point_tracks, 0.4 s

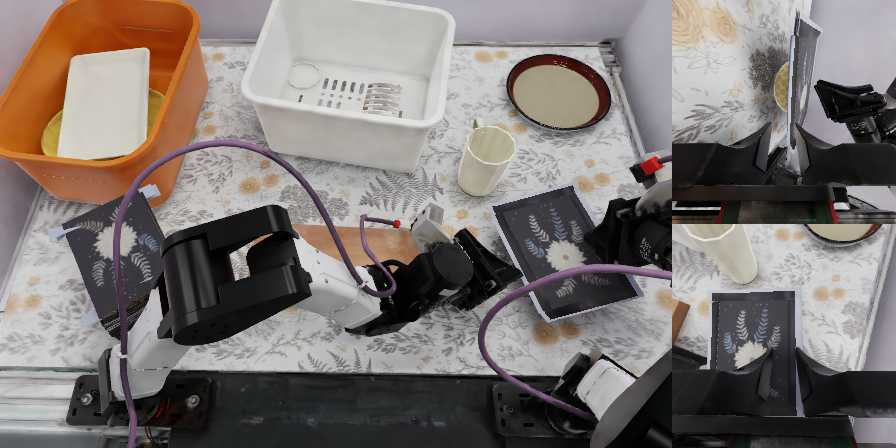R 405 12 761, -22 -41 89, 96 -23 14, 32. L 258 80 765, 77 -27 58, 37 -55 -75, 35. Camera 775, -1 -48 -88
0: (665.4, 270.5, 0.655)
1: (586.5, 235.9, 0.758)
2: (616.8, 228.1, 0.765)
10: (455.0, 304.9, 0.696)
11: (516.2, 267.8, 0.745)
12: (493.7, 284.7, 0.786)

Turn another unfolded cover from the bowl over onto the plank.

0: (663.8, 272.5, 0.656)
1: (584.1, 238.4, 0.758)
2: (614.4, 230.4, 0.766)
10: (455.0, 304.9, 0.696)
11: (516.5, 267.6, 0.744)
12: (493.5, 284.9, 0.786)
